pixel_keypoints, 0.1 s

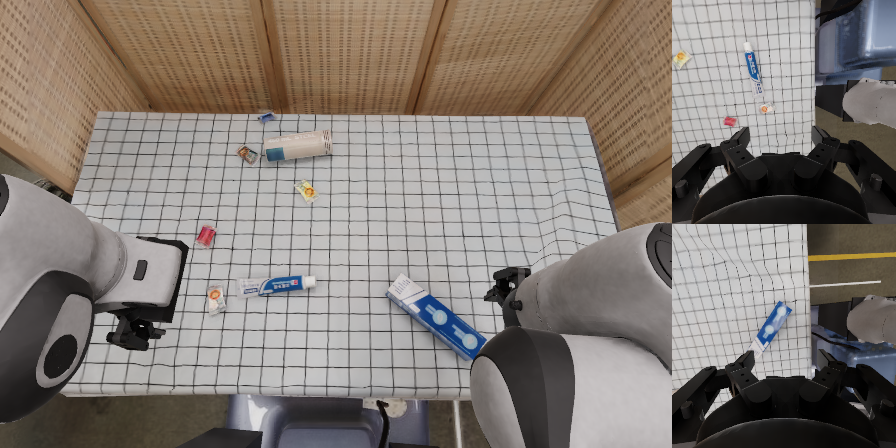R 235 156 546, -3 39 92, -8 92 -40, 85. L -257 115 554, 1 38 92, -7 92 -38, 85. Camera 857, 1 -36 -93

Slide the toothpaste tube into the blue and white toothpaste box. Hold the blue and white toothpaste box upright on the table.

R694635526651605520656710521 L294584531331654532343573517
